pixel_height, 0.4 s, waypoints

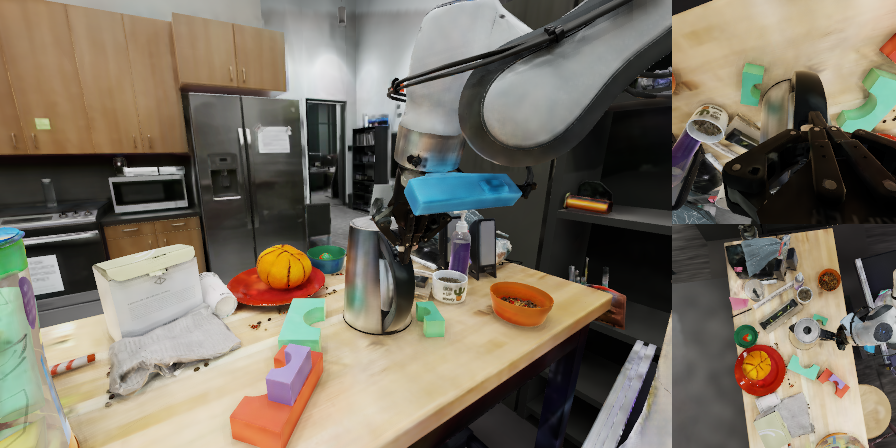R 110 178 468, -7 95 31, -97 0 -23, 0. Camera 370, -1 25 97, 100 2 0

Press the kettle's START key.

R411211271487501497540
